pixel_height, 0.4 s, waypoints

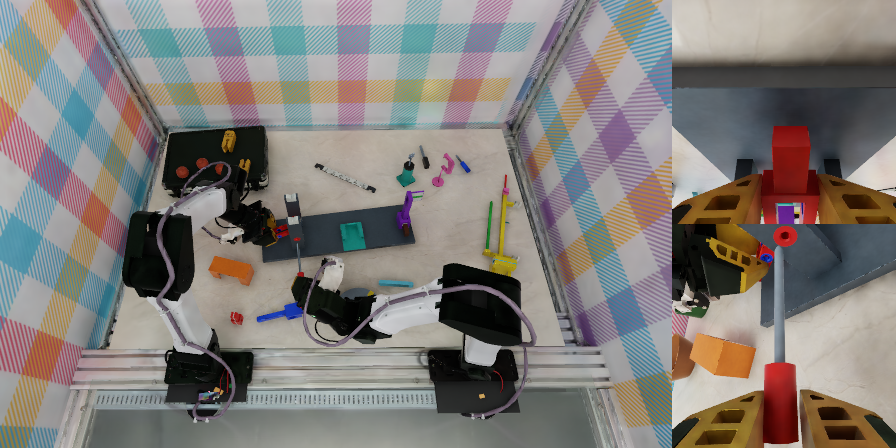R -92 879 345, -56 49 67, 72 69 9, 16. L -177 910 498, 52 85 7, -14 1 99, 26. Camera 960, -1 87 50, 100 1 0

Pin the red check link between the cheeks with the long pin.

R302280072500501499484 L274233049500499500474
